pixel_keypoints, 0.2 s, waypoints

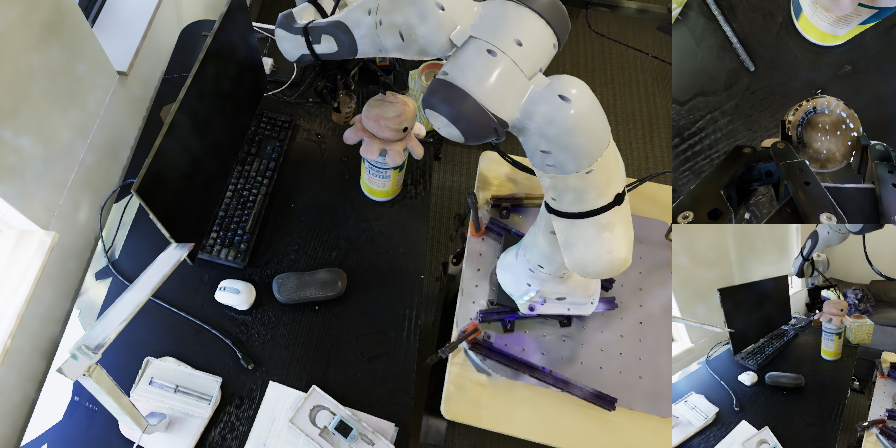R 18 -290 1237, 20 58 79, -59 71 -38, 44. Camera 1161, -1 -44 -90

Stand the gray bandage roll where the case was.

R475295541493352525486360539
